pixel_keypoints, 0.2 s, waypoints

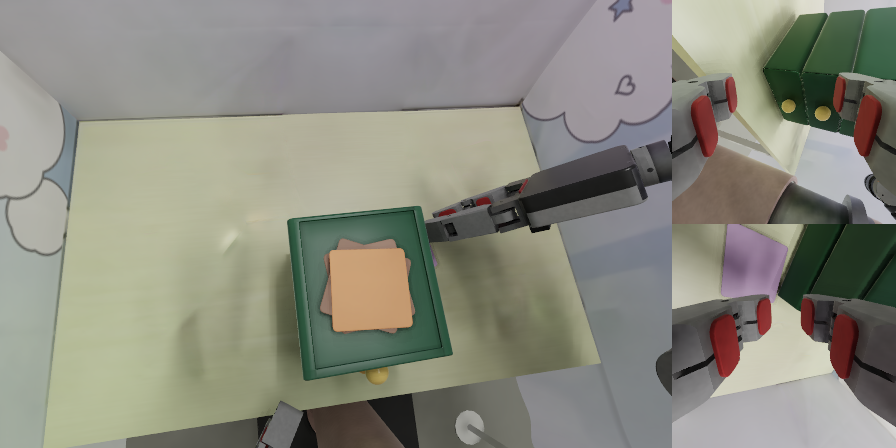R 169 3 551, -70 26 67, -59 32 -74, 38. L -80 290 471, 36 -64 68, 30 -61 -73, 106. Camera 629, 12 -27 -95

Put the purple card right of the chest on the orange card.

R653485589592511562579514571 L401903501455786507440807498
